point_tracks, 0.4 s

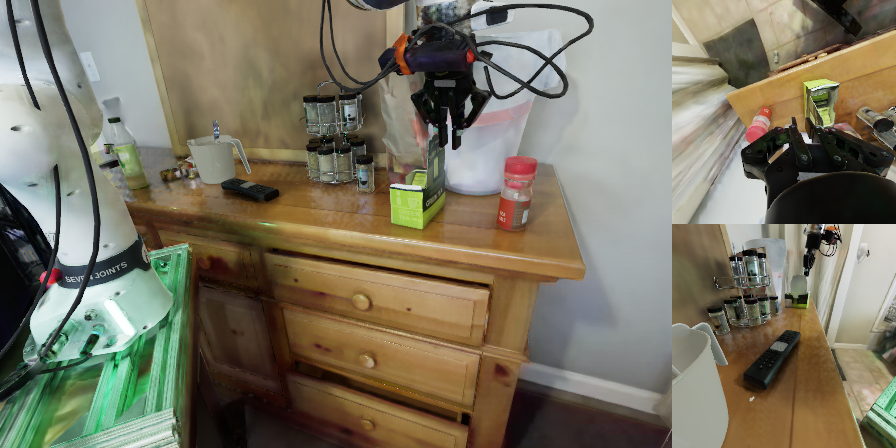R 203 -150 617, 20 79 57, -73 -27 63, 21. Camera 348, -8 -88 -46
0: (448.7, 69.7, 0.548)
1: (460.8, 141.5, 0.604)
2: (439.5, 138.9, 0.629)

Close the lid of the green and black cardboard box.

0: (420.3, 89.4, 0.598)
1: (434.2, 153.4, 0.656)
2: (415.5, 150.6, 0.681)
